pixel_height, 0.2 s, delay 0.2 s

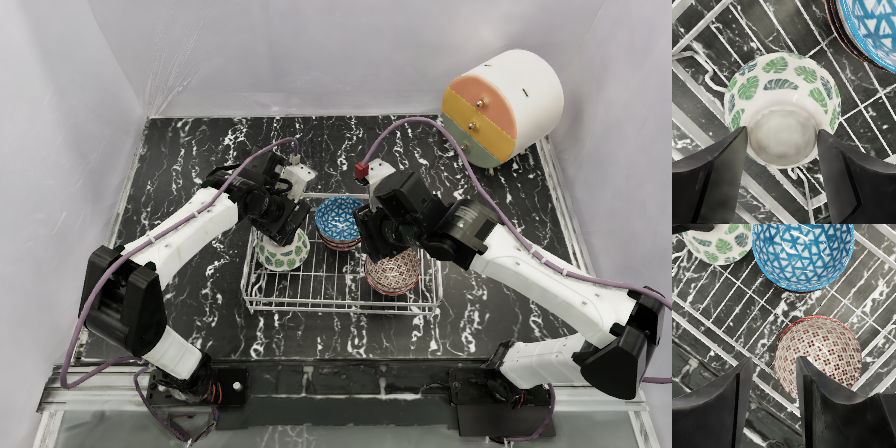R 57 730 411, -46 72 52, 81 9 58, 36. L -131 833 495, 30 88 35, 76 0 -65, 55. Camera 960, -1 85 52, 100 2 0

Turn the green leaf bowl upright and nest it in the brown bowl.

R365216274504501546501 L279224194504499497485
